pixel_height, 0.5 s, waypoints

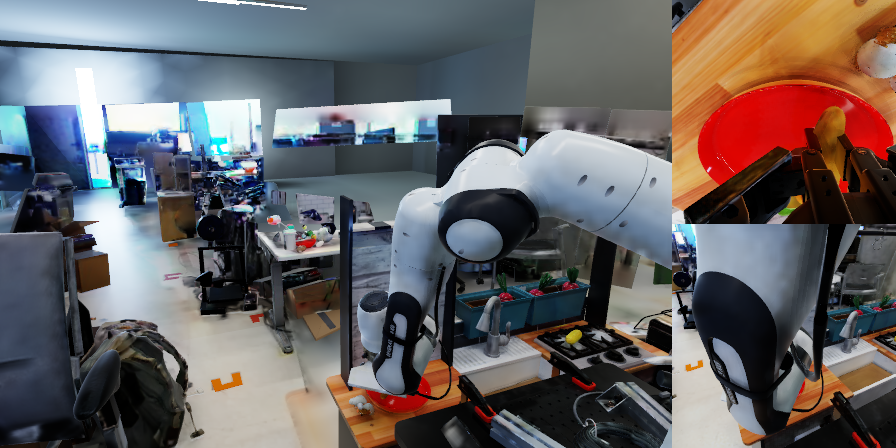R 135 673 883, 15 92 37, -95 2 33, 16. Camera 691, 0 24 97, 100 0 0

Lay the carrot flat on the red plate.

R386392000503502501484
